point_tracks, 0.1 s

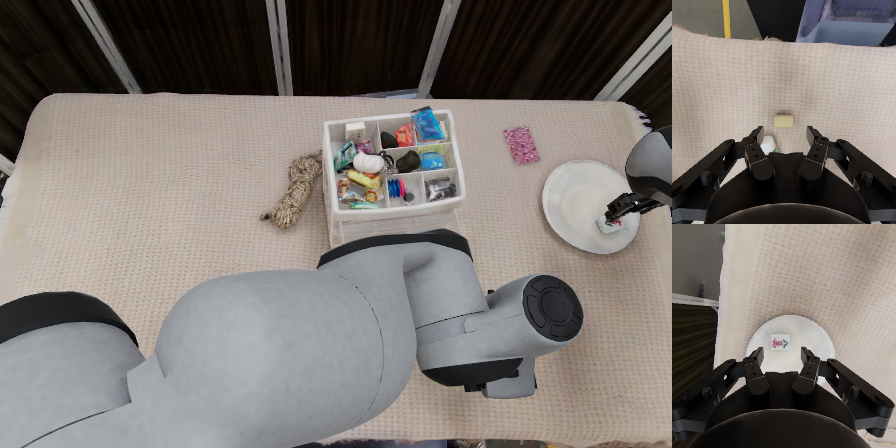R 555 -24 856, -2 36 93, -97 23 -11, 59. L 214 203 766, -3 36 93, -100 3 -4, 66. Camera 860, 2 -35 -94
0: (674.1, 183.4, 0.744)
1: (647.0, 206.6, 0.860)
2: (609.6, 216.0, 0.852)
10: (485.3, 333.8, 0.655)
11: (436.5, 344.2, 0.765)
12: (486.5, 342.0, 0.768)

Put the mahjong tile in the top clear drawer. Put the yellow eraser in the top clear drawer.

0: (662.3, 192.3, 0.777)
1: (637.9, 213.7, 0.893)
2: (601.6, 222.0, 0.885)
10: (479.1, 337.3, 0.687)
11: (433.3, 346.3, 0.798)
12: (481.5, 345.2, 0.801)
